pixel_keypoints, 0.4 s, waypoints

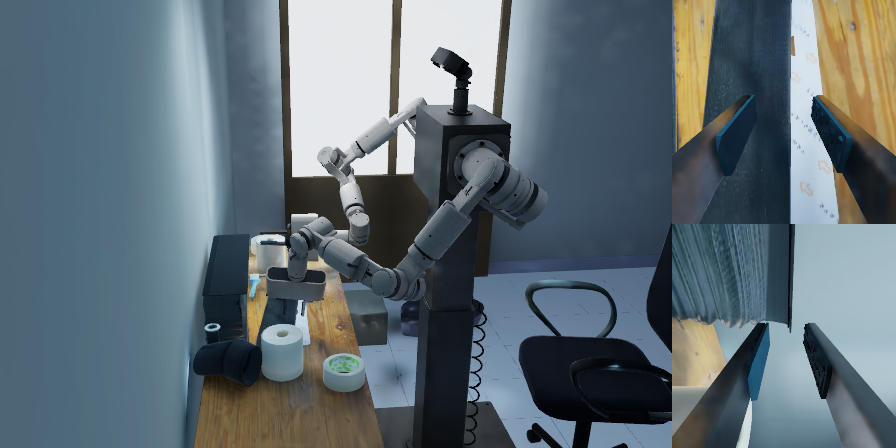R -237 46 2129, -100 0 2, -1 -94 -35, 27. L -122 252 1870, -9 64 76, 100 8 5, 43. Camera 928, 0 -94 -34

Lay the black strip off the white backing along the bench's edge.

R463521499427528498427513500 L460598504468634504450632504
